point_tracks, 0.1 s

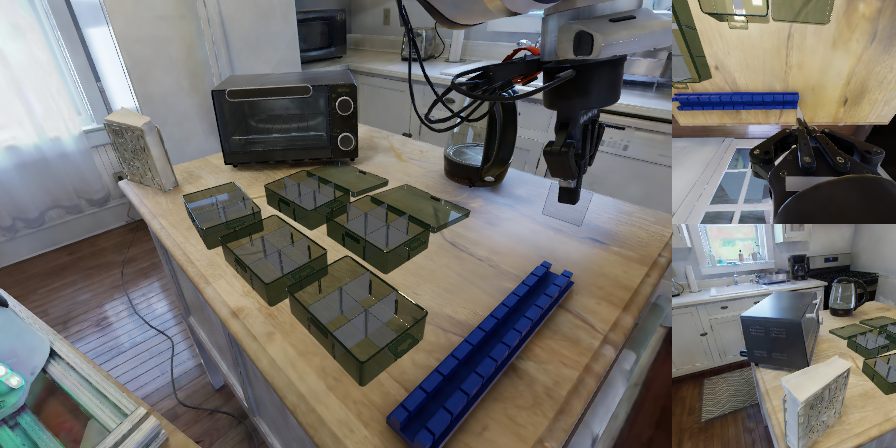R 312 -40 467, 17 89 41, 75 -39 53, 2. Camera 384, -4 -84 -54
0: (579.3, 100.4, 0.418)
1: (565.9, 196.6, 0.462)
2: (572.4, 191.0, 0.473)

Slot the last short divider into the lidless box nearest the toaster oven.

0: (525.4, 99.3, 0.428)
1: (514.3, 193.1, 0.474)
2: (521.3, 188.3, 0.485)
